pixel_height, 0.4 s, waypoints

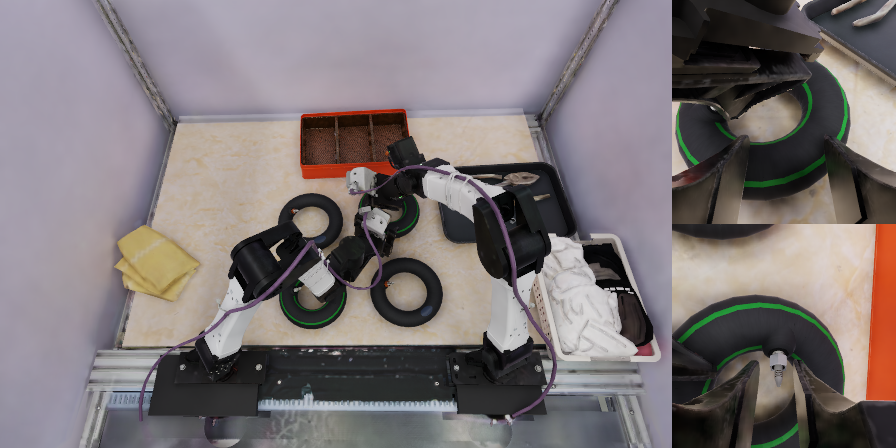R 75 915 571, -59 78 22, 1 -27 96, 26. L 92 918 505, 56 8 82, 83 1 -56, 56. Camera 979, -3 88 48, 100 4 0

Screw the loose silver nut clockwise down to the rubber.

R376201062499496501474 L381231033494500507499
